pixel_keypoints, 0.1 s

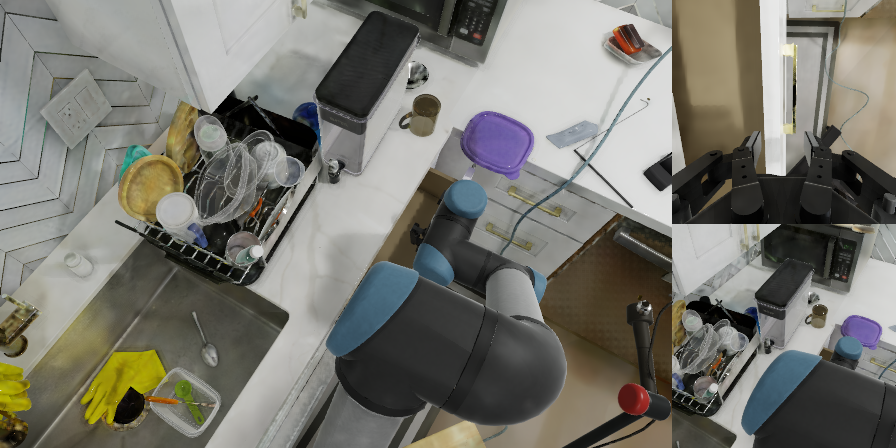R 224 73 1160, -5 42 91, 86 48 -17, 44. Camera 1048, 0 -44 -90

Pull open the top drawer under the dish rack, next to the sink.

R599510504578533503599550503
